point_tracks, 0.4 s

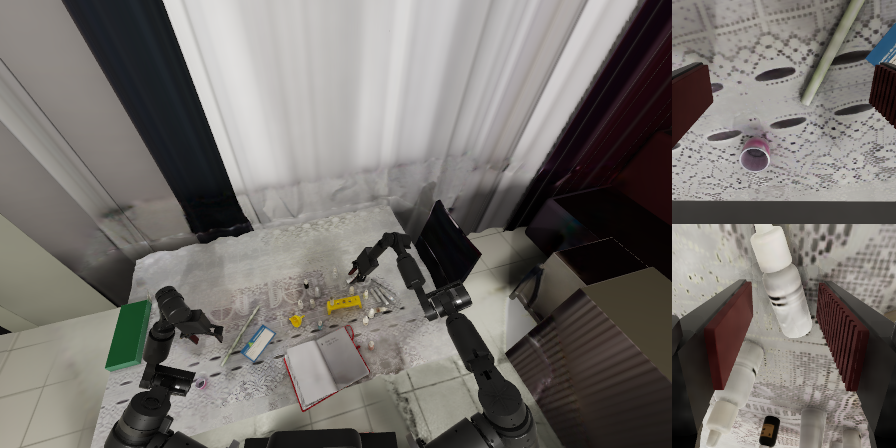R 81 264 1413, -35 56 75, 23 83 -51, 39. L -496 460 1125, 4 68 73, 100 -7 1, 86. Camera 1244, -3 -68 -73
0: (362.5, 266.5, 1.324)
1: (350.8, 272.0, 1.429)
2: (353.9, 283.0, 1.398)
10: (197.7, 328.2, 1.038)
11: (223.2, 340.0, 1.126)
12: (196.3, 341.9, 1.125)

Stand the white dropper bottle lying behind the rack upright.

0: (362.4, 267.0, 1.327)
1: (350.7, 272.4, 1.432)
2: (353.9, 283.6, 1.402)
10: (197.8, 328.2, 1.038)
11: (223.2, 340.1, 1.126)
12: (196.4, 342.0, 1.125)
